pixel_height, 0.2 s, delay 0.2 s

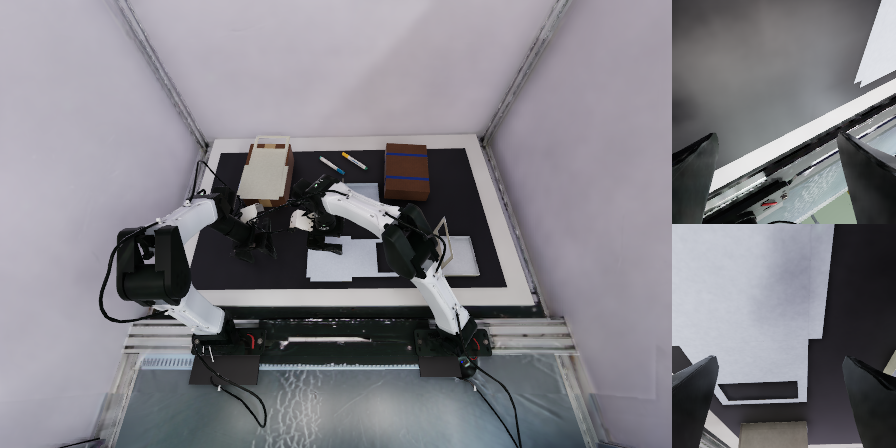R -16 791 398, -1 100 1, 6 -1 100, 90. L -249 796 344, 49 87 -2, 87 -49 -4, 85. Camera 855, -2 87 49, 100 3 0

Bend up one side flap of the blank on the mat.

R331239049501493499501 L252253074498500503505
